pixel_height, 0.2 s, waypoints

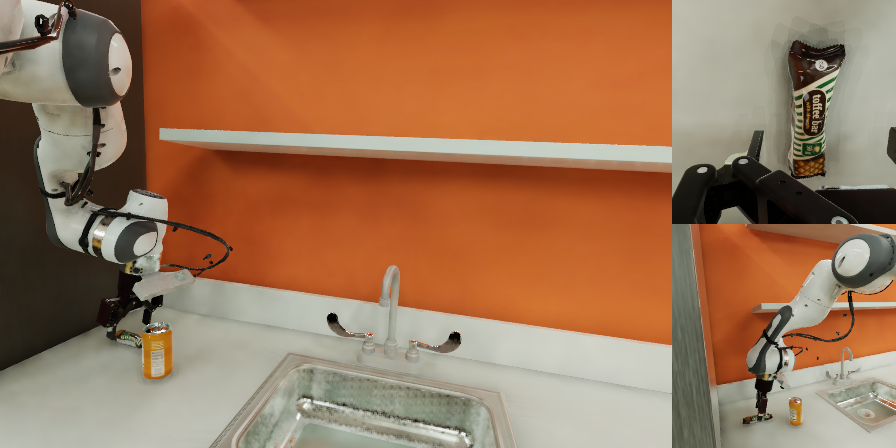R -469 415 846, -21 97 11, -43 1 -90, 87. Camera 453, 1 16 99, 100 -5 0

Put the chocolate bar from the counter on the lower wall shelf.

R132335027497501497500
